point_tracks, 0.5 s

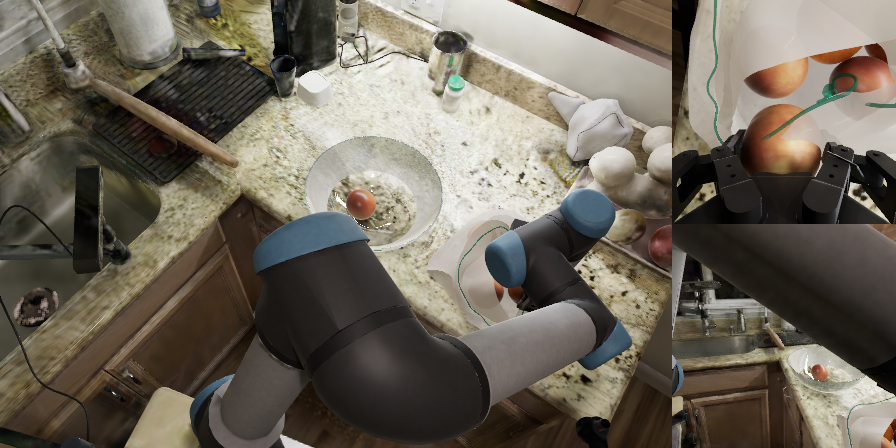R 374 128 1014, -1 51 86, 33 -81 48, 62. Camera 1010, 0 -51 -86
0: (548.6, 261.9, 0.911)
1: (523.4, 307.9, 0.994)
2: (529.8, 271.4, 1.034)

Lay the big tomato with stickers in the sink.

0: (558.4, 249.4, 0.873)
1: (531.6, 298.2, 0.956)
2: (538.0, 260.7, 0.996)
